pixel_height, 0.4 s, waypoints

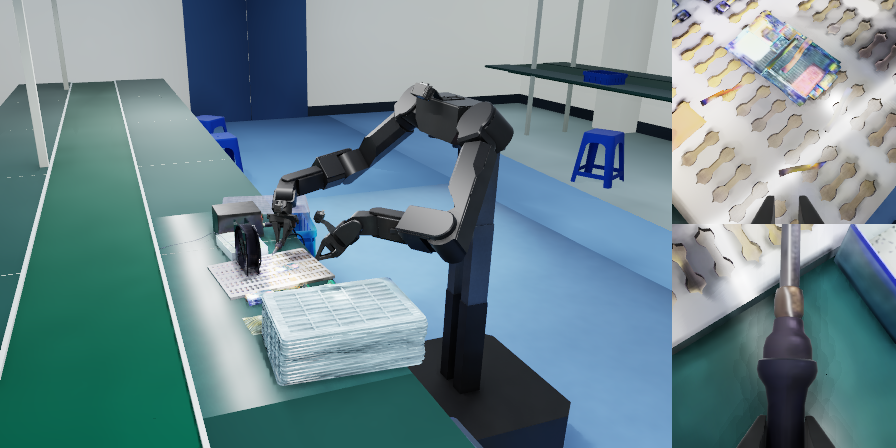R -187 779 1956, -7 79 -61, -99 0 11, 15. L -49 733 1727, -67 71 22, 32 1 95, 10. Camera 795, 0 34 94, 100 0 0

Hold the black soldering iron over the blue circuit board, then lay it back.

R280242016501500500485 L320256062500500500499
